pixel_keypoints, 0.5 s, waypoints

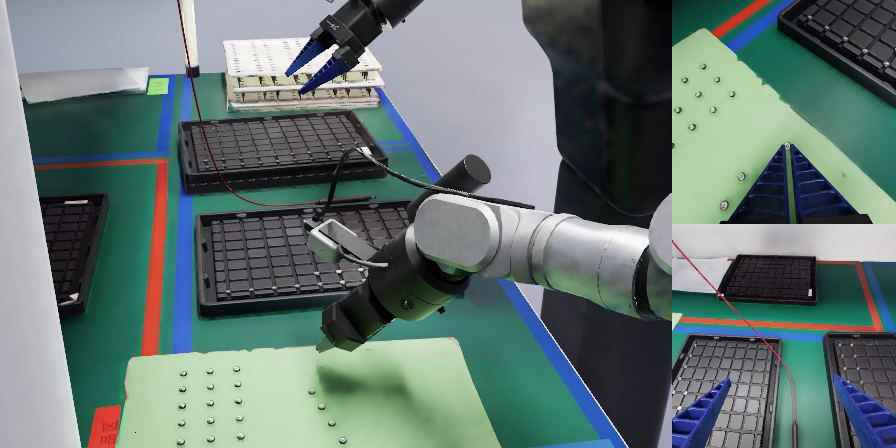R -61 -229 1342, -78 62 5, -27 -41 87, 103. L -15 145 1029, -57 46 68, 59 -35 73, 7. Camera 616, 0 -90 -44

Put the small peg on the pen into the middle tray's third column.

R521212500 L594511625566554630554558643
